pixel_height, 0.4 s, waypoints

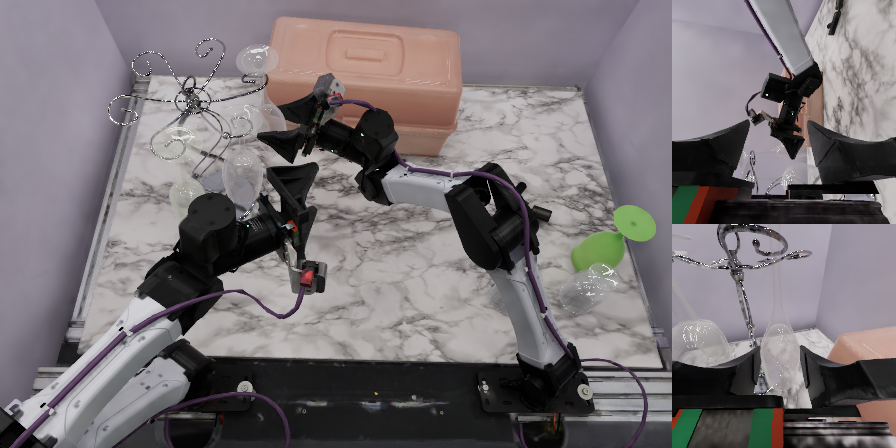R -95 713 609, -93 -25 28, 30 -1 96, 56. L -14 648 413, 85 12 51, -1 98 -22, 91. Camera 936, 3 87 49, 100 -3 0

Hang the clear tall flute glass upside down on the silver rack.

R261119233501501507460 L312194288500500500501
